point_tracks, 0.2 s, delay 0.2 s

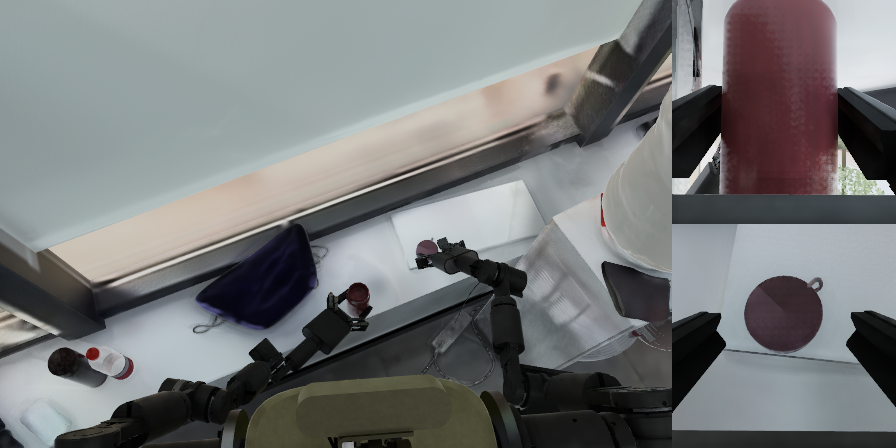R 288 82 1556, -19 -9 98, 93 -34 15, 76. L 67 223 1525, 60 -43 67, -76 -58 30, 66. Camera 1518, -2 -43 -90
0: (449.3, 257.8, 1.439)
1: (418.5, 257.4, 1.549)
2: (447.5, 246.1, 1.563)
10: (334.1, 323.9, 1.444)
11: (347.5, 291.5, 1.537)
12: (370.4, 310.1, 1.512)

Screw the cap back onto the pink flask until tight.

0: (445.7, 256.0, 1.457)
1: (415.3, 255.8, 1.567)
2: (444.5, 244.5, 1.581)
10: (334.1, 323.9, 1.444)
11: (349.2, 292.8, 1.536)
12: (368.7, 308.7, 1.514)
